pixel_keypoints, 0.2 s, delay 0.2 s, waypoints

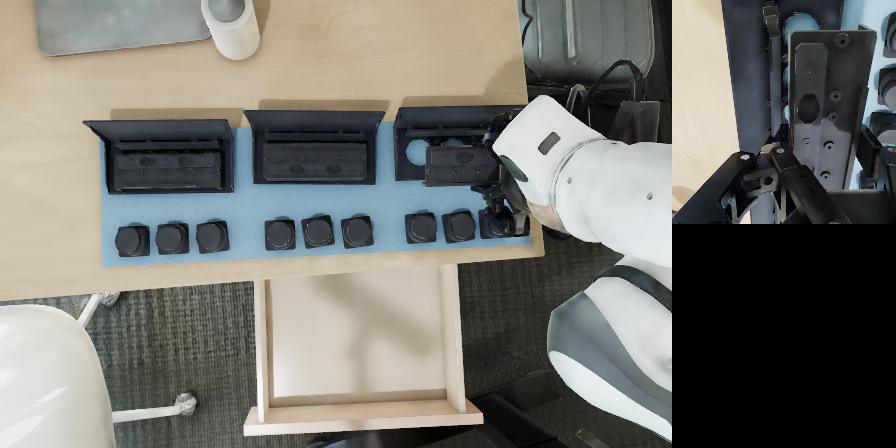R 180 -71 683, -21 -20 96, 2 98 21, 49. Camera 793, 4 -7 -100

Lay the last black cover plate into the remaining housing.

R698428501644393507643428495
